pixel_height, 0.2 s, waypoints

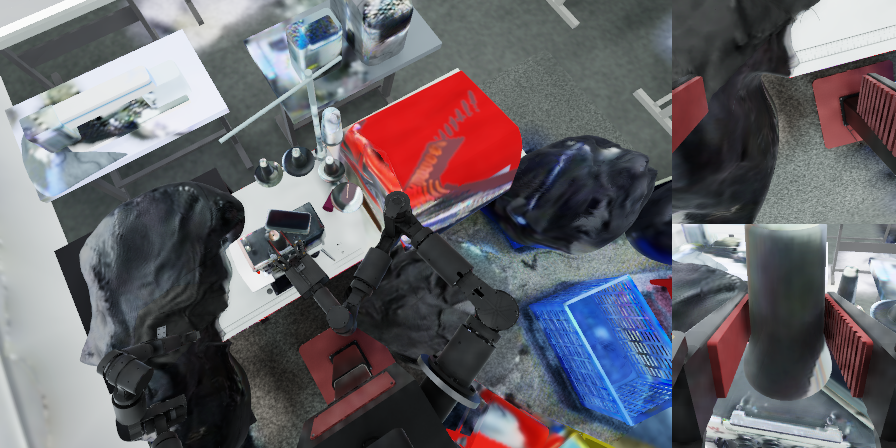R -188 1077 224, -60 33 72, 77 0 64, 43. L -503 1197 -89, 5 100 8, 96 -7 29, 86. Camera 1467, 0 97 25, 100 0 0

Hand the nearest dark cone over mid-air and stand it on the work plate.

R277240391500500500483 L205310305517537492500
